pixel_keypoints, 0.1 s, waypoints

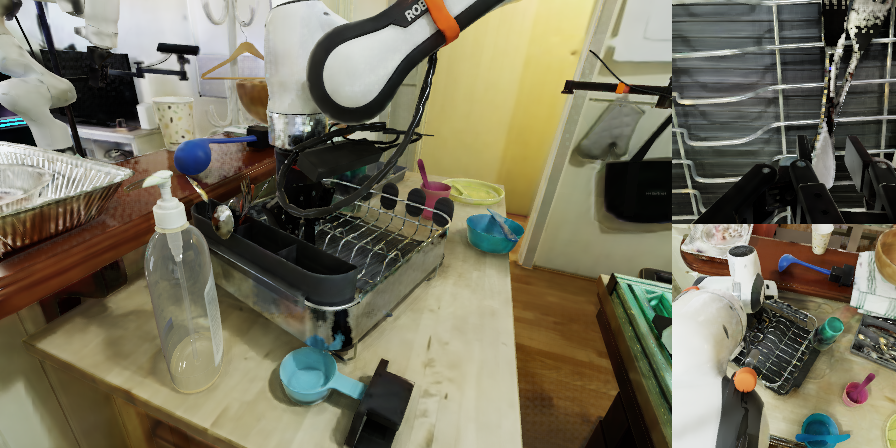R -58 31 594, -1 90 44, -69 31 -65, 28. Camera 380, 4 -90 -44

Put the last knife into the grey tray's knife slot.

R464442511474533509455546515
